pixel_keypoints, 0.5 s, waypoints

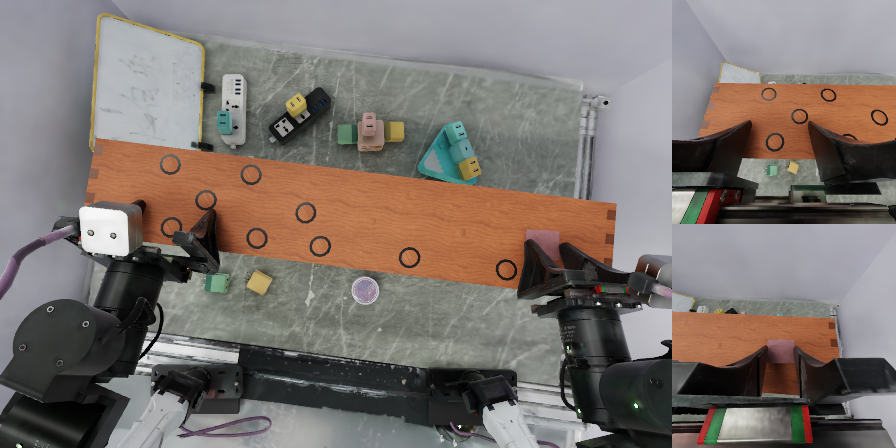R 276 30 465, 4 -91 40, 100 5 2, 44. L -210 -16 467, 10 -91 41, 99 11 0, 91. Camera 853, 1 -7 -100

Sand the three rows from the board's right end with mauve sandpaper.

R679669548642535571677538569 L314623543387502560303487555
